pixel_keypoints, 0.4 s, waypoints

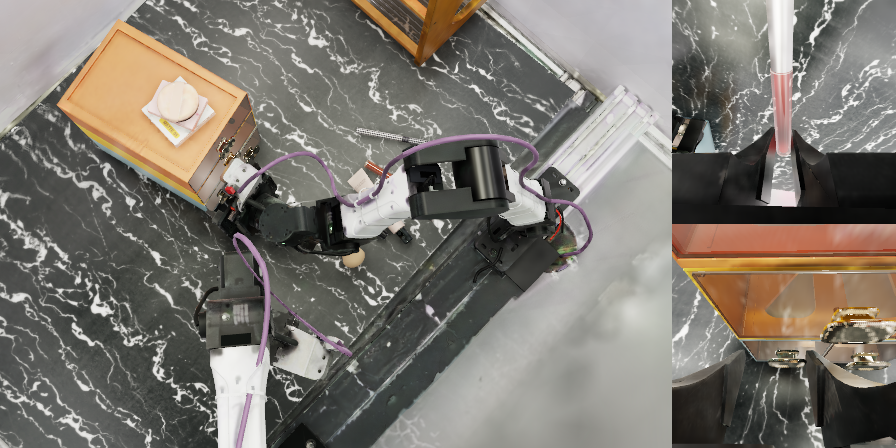R -190 -48 1240, -84 -42 35, 51 -84 21, 62. L -138 157 1116, 6 22 97, -30 93 -20, 14. Camera 1264, 0 -20 -98

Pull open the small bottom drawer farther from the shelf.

R446500508377488513404423511 L393644500407665501411647499
